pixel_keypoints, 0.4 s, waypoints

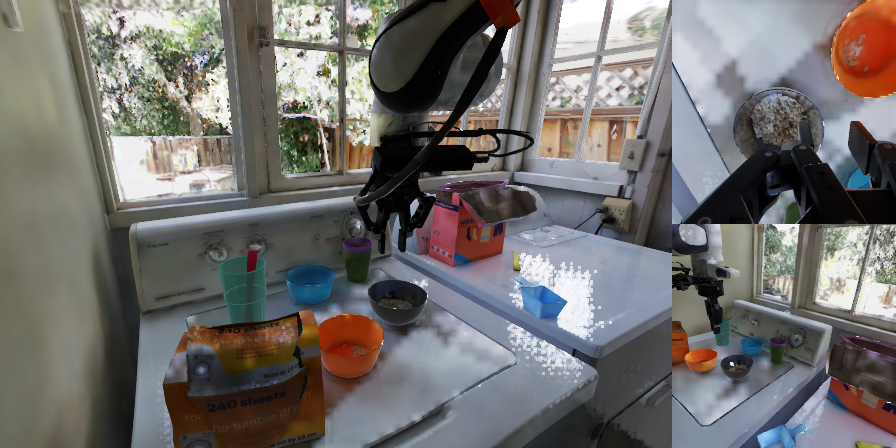R 97 37 565, 0 94 33, -99 6 -15, 33. Camera 396, -1 -96 -29

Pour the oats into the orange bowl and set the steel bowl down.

R524469620550555585523561613
